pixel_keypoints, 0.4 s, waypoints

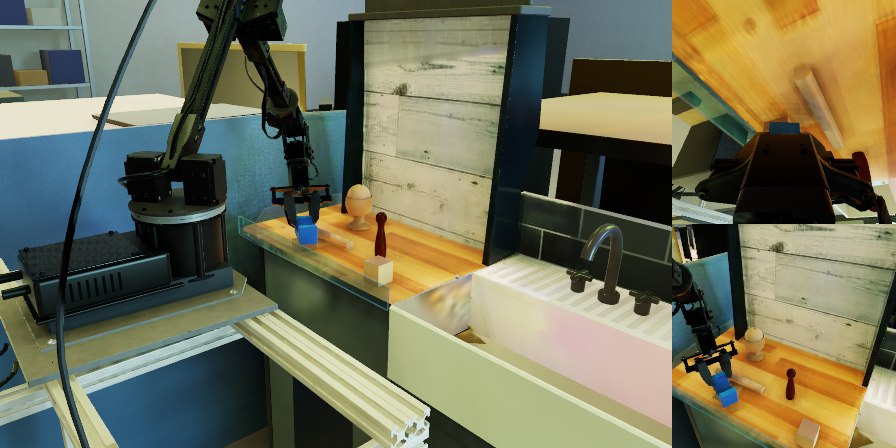R -54 -9 918, 10 98 -19, 98 -6 21, 29. Camera 324, 0 -95 -32

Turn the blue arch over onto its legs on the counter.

R461340474459447490471448485
